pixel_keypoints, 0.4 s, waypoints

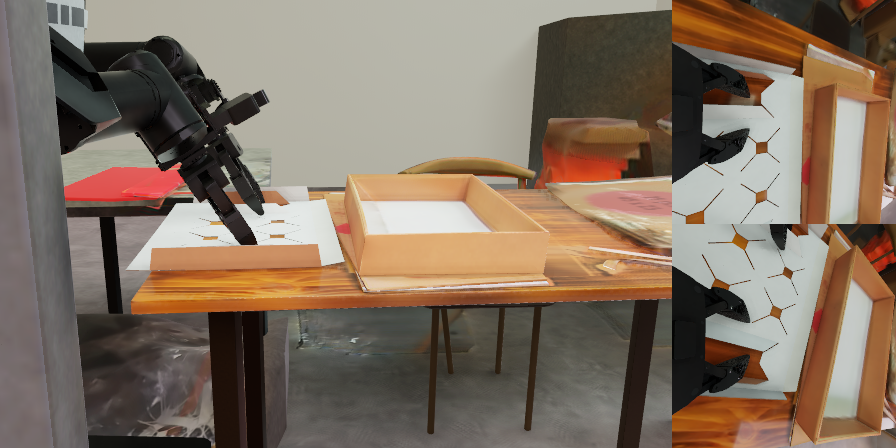R -139 36 1004, 46 78 42, 37 26 -89, 62. L -150 -30 1262, 51 83 21, 6 21 -98, 60. Camera 292, 0 -97 -25

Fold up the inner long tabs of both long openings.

R373438518408519511418537520 L393405484424487489426476482
